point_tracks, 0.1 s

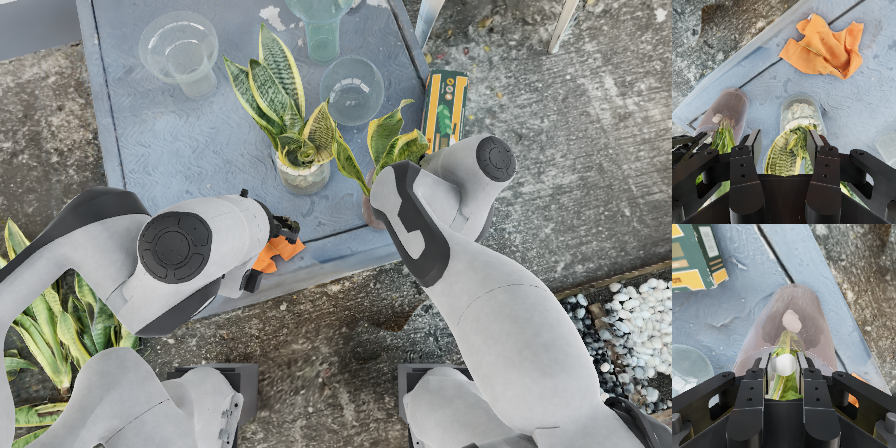R 140 -74 959, -27 6 96, -29 95 -14, 21. L -109 -10 754, 13 -10 99, -94 -31 10, 42. Camera 1406, -2 -26 -96
0: (428.8, 180.5, 0.844)
1: (405.1, 179.8, 0.962)
2: (399.7, 198.3, 0.957)
10: (246.4, 225.3, 0.636)
11: (252.8, 212.1, 0.757)
12: (287.7, 223.8, 0.751)

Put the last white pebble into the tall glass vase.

0: (429.6, 179.7, 0.842)
1: (404.3, 183.7, 0.958)
2: (401.6, 192.6, 0.956)
10: (246.5, 225.1, 0.636)
11: (253.0, 212.0, 0.757)
12: (287.9, 223.7, 0.751)
